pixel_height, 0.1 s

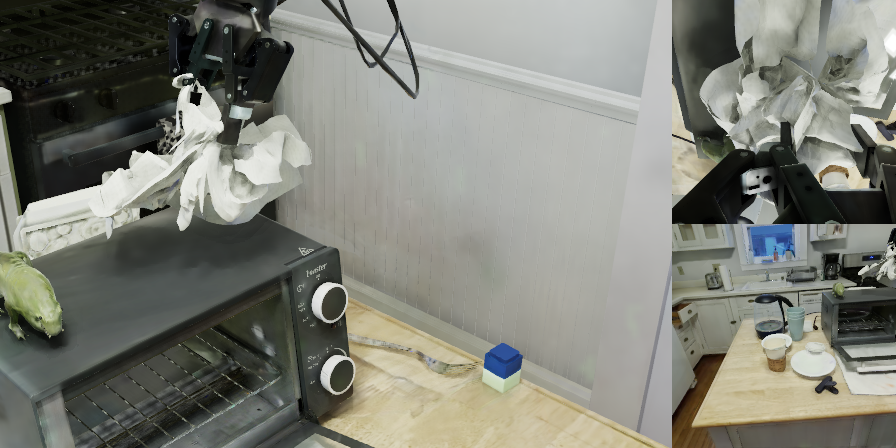R -117 297 783, -23 94 -25, 77 2 -64, 45. Camera 660, 0 45 89, 100 0 0

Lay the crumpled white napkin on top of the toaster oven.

R188154337500493500460
